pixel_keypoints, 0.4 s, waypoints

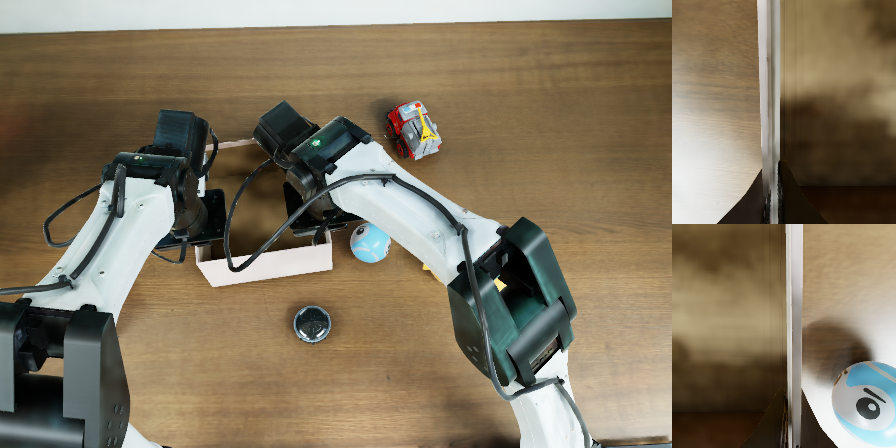R -16 -8 881, -3 24 97, 99 -12 6, 4. L -194 11 868, -2 22 97, 99 -14 6, 3. Camera 895, 1 -37 -93

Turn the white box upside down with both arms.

R482475474477504480490502479 L337489483363515486349516486
